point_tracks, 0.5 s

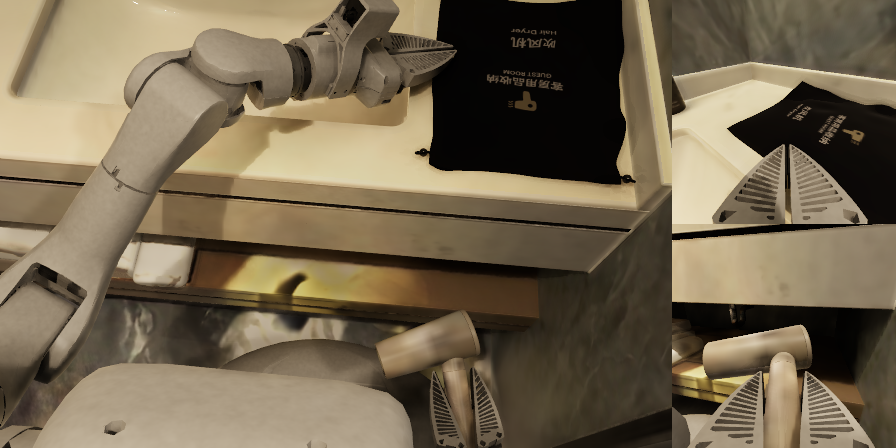R 180 237 925, -10 -76 65, 99 -10 4, 50. L 146 -228 823, 79 -23 57, 49 78 -38, 2. Camera 1111, 0 -43 -90
0: (474.4, 460.4, 0.848)
1: (431.9, 383.2, 0.924)
2: (477.7, 378.1, 0.926)
10: (377.1, 61.2, 0.755)
11: (449.1, 60.2, 0.819)
12: (439.7, 49.0, 0.827)

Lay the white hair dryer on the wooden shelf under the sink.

0: (465.8, 458.4, 0.899)
1: (437.6, 386.2, 0.981)
2: (456.0, 384.1, 0.982)
10: (377.5, 63.0, 0.756)
11: (448.9, 62.3, 0.821)
12: (439.6, 51.1, 0.829)
